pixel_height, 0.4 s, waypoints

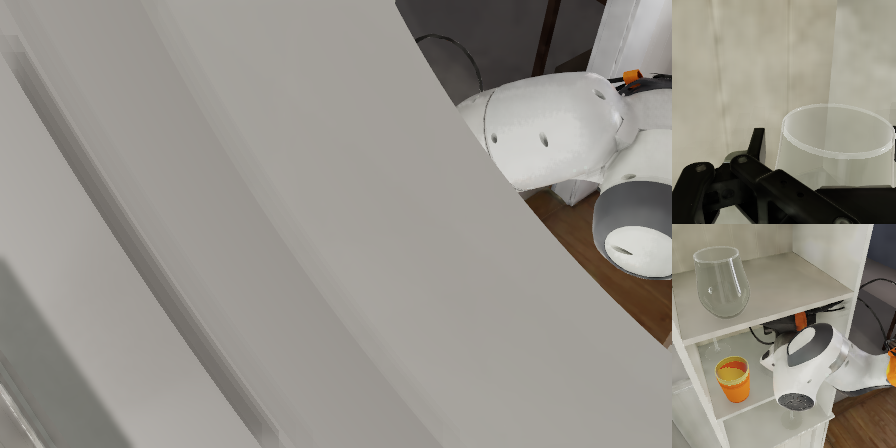R -107 839 942, -21 6 97, 98 -1 22, 88. Camera 931, 0 77 63, 100 0 0

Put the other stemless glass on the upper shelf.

R265093092501500499448
